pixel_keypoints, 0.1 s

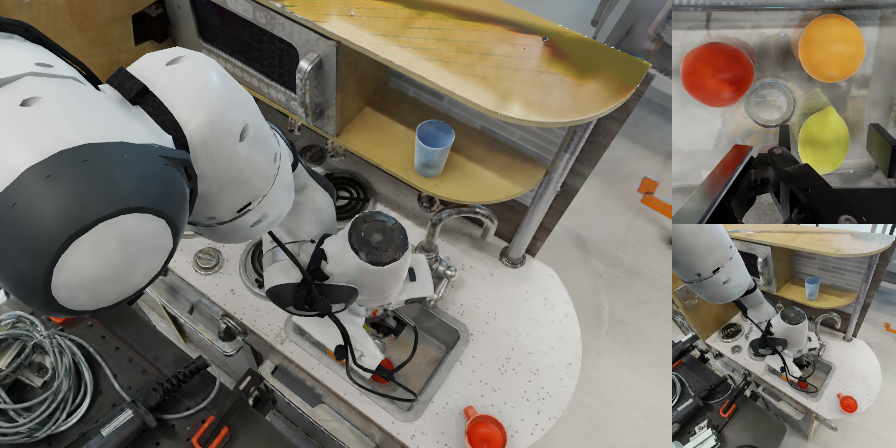R 40 159 944, -3 43 90, -80 -55 23, 59. Camera 849, 0 -54 -84

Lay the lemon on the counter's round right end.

R532610520545660519509622518
